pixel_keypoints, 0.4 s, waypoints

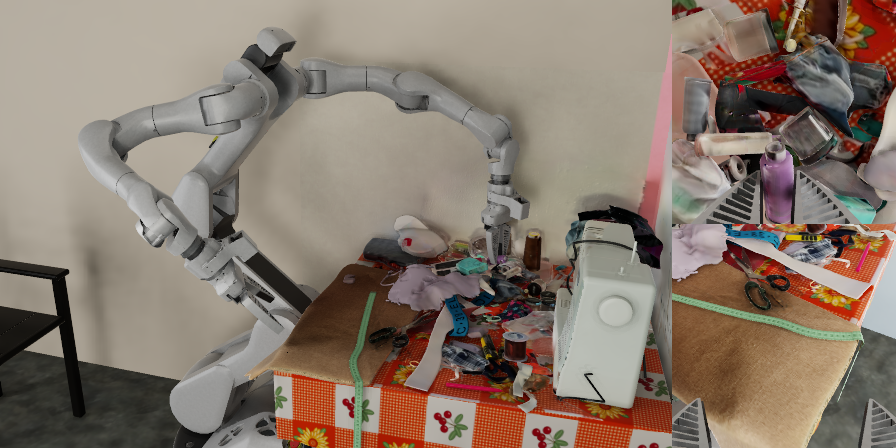R -141 202 1519, 64 62 46, 23 41 -88, 119. L 485 102 2011, 4 94 34, -80 23 -55, 24. Base. Camera 865, 0 -94 -34

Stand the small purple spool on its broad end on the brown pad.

R401587500 L664487495658545496666542494 B500500500
